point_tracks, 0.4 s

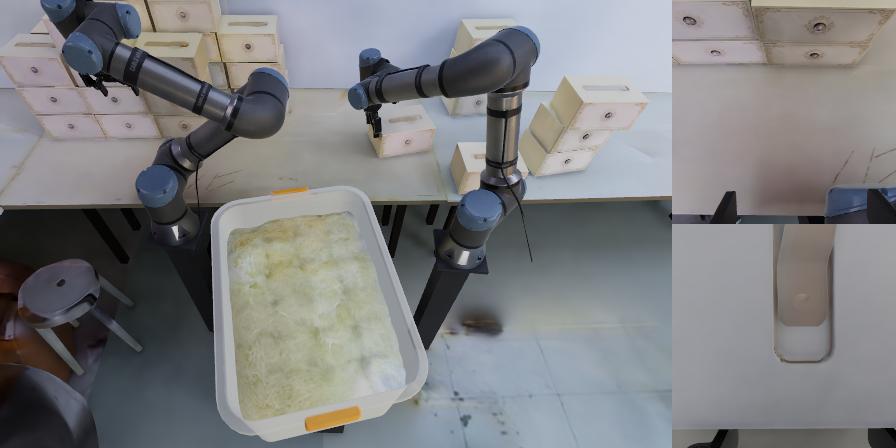R 145 -368 1548, 11 60 79, 24 76 -61, 87. L -637 -388 1176, -4 36 93, 100 -3 5, 88. Camera 1057, 2 -63 -78
0: (371.9, 104.8, 1.453)
1: (368.9, 122.3, 1.581)
2: (377.0, 139.0, 1.516)
10: (101.9, 64.5, 1.064)
11: (141.1, 93.9, 1.178)
12: (104.2, 94.4, 1.173)

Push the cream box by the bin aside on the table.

0: (380.7, 102.9, 1.462)
1: (377.7, 120.4, 1.590)
2: (385.3, 137.1, 1.524)
10: (94.7, 73.2, 1.054)
11: (134.5, 103.2, 1.168)
12: (96.9, 104.0, 1.161)
